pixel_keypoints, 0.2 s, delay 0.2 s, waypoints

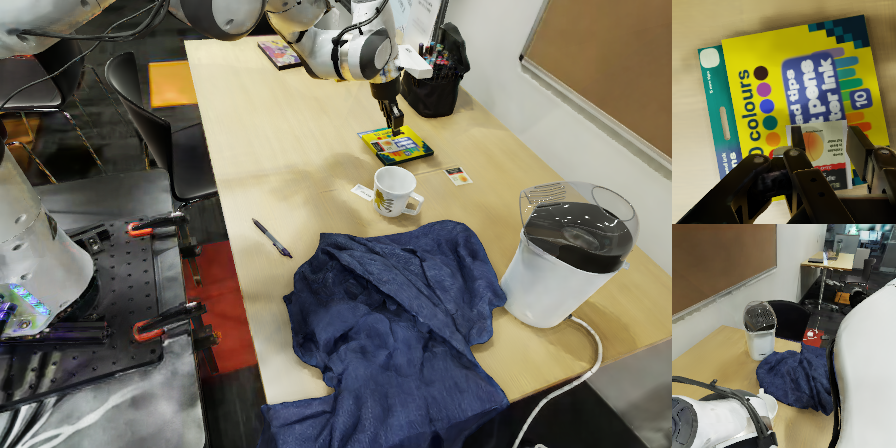R 155 -260 1054, 26 58 77, 28 72 -64, 36. Camera 649, 9 -68 -73

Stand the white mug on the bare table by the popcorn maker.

R548302495551351494558366498
